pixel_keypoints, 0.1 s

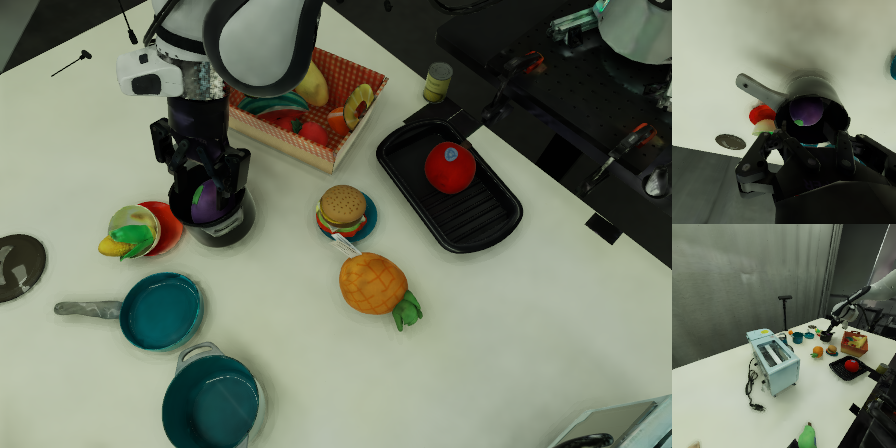R -196 -42 656, -17 75 64, 91 38 -20, 67. Camera 650, 0 -45 -89

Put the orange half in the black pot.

R356307421340409443386445432
